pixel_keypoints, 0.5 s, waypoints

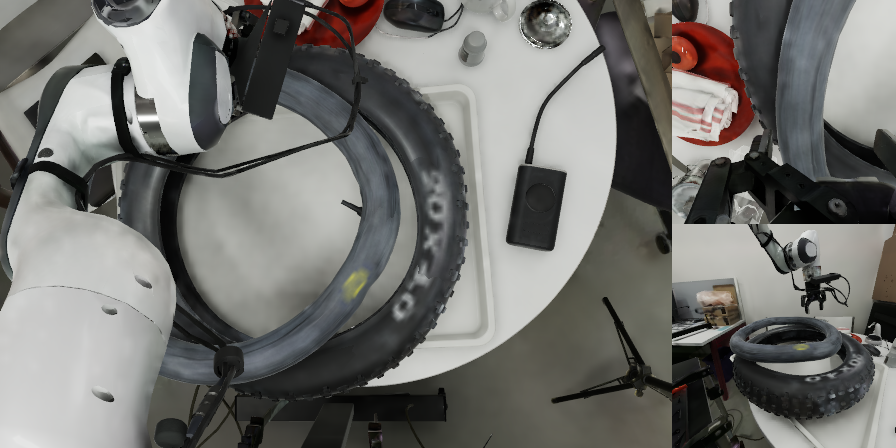R -127 -208 847, 16 -2 99, -30 95 6, 83. Camera 1045, -9 -9 -99

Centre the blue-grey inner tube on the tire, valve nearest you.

R407267629440246612422339612
